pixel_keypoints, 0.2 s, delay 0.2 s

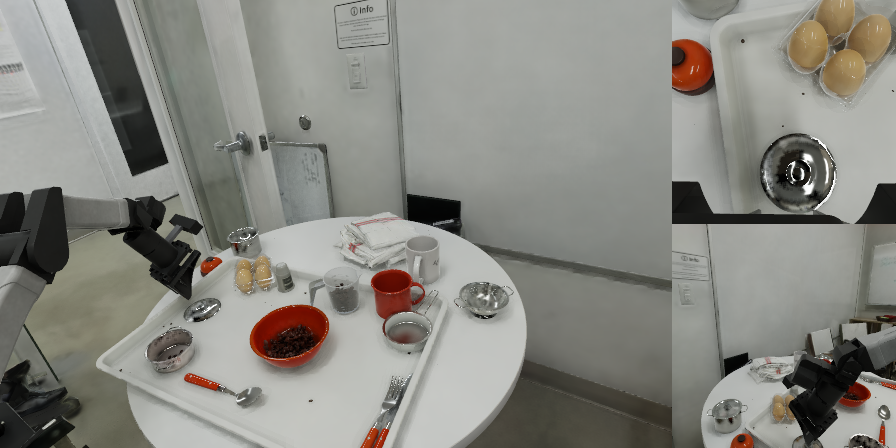R -373 166 949, 40 60 70, 78 19 -60, 44. Camera 592, -14 -89 -44

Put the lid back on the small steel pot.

R330577536355609533371620532
